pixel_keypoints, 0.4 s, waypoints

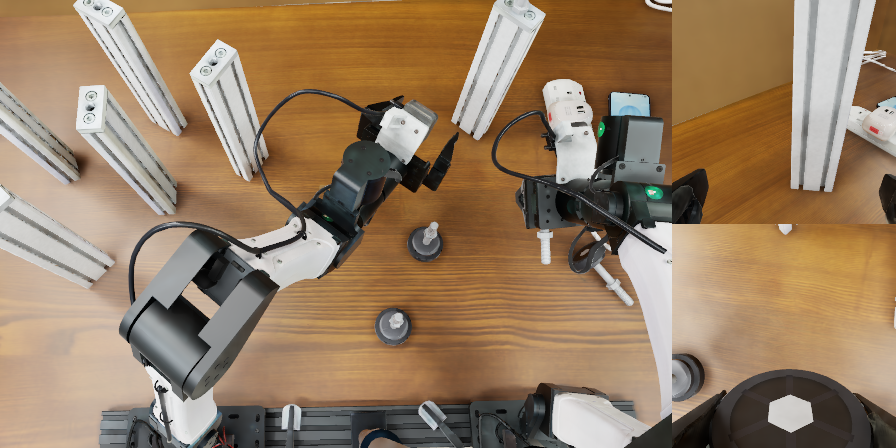R 291 -40 803, -14 -12 98, 99 -11 13, 57. L 129 -148 820, 59 -69 42, 80 57 -19, 93. Camera 911, -2 -31 -95

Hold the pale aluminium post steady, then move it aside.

R756414373653384344691353364 L465497472538418483462375477
